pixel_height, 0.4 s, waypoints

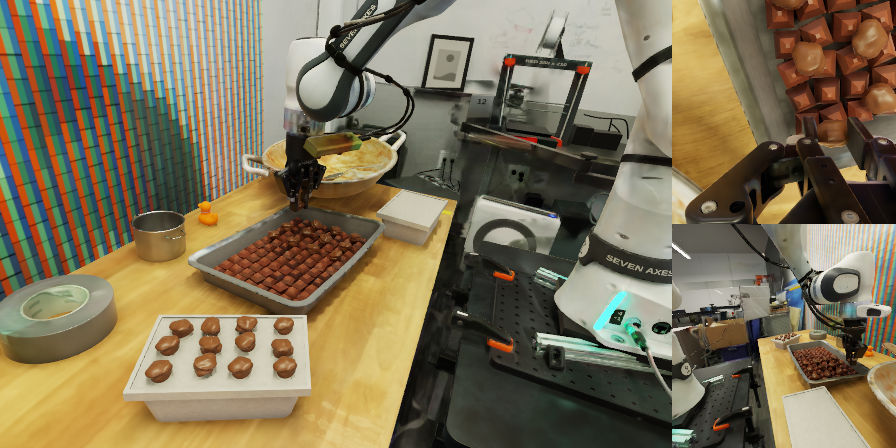R -53 347 811, -1 100 0, -68 0 -73, 24. Camera 414, 4 43 90, 100 -9 0

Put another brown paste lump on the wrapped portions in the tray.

R296212047500500500499
